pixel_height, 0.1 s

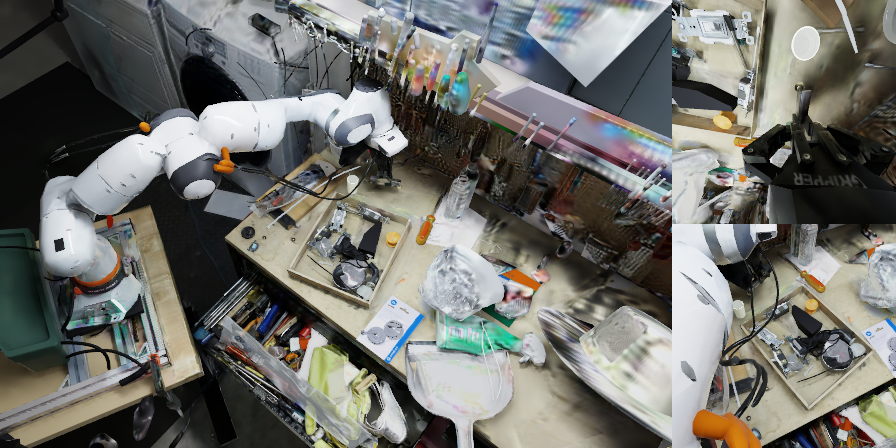R 149 1157 960, 22 97 -7, 20 3 98, 16. Camera 1227, 0 82 57, 100 0 0

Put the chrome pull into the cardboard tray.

R383182085503472502484
